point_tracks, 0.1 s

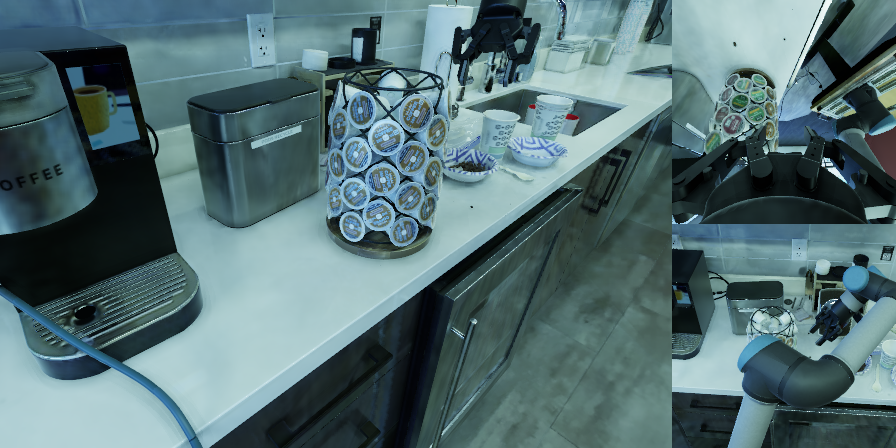R 250 -247 652, -28 95 -15, 87 19 -45, 60. Camera 402, 2 -84 -54
0: (500.4, 14.9, 0.670)
1: (460.7, 76.6, 0.670)
2: (510.6, 77.3, 0.634)

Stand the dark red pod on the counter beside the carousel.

0: (491.9, 20.0, 0.687)
1: (452.6, 78.0, 0.682)
2: (501.0, 78.5, 0.645)
